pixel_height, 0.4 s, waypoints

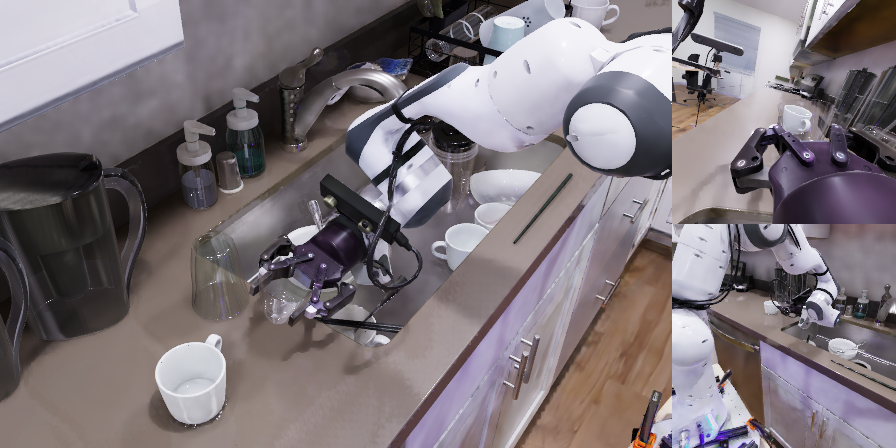R -84 677 678, -60 1 -80, -77 -25 58, 65. Camera 768, 0 62 78, 100 0 0

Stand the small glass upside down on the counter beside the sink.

R274298099554499574460
